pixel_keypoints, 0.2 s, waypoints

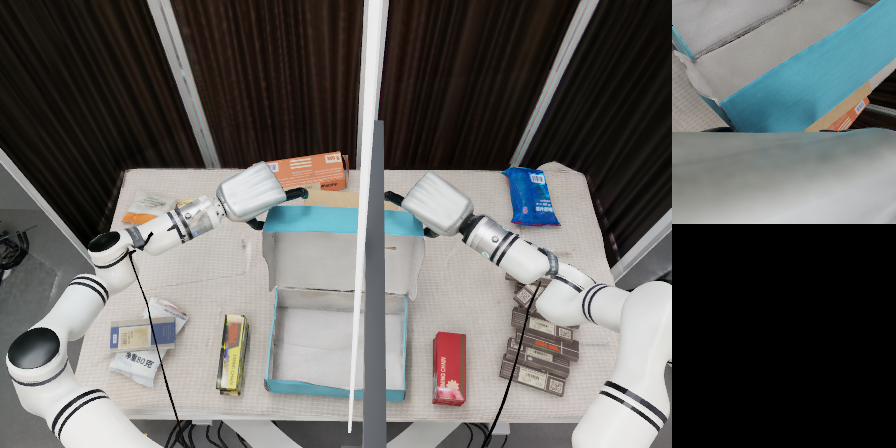R 132 -17 1051, -44 30 85, -75 -63 -17, 85, tips -23 74 137, -33 144 144, -31 76 88, -43 78 70, -59 76 60. L -98 -25 1062, 47 34 82, 79 -57 -21, 84, tips 2 74 138, 15 143 150, 19 75 87, 34 77 76, 49 78 63. Camera 1200, -1 -49 -87

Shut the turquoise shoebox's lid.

R609486470589532482546478469i500499500m500500500 L407472469472472468427521481t500501499i500500500m500500500
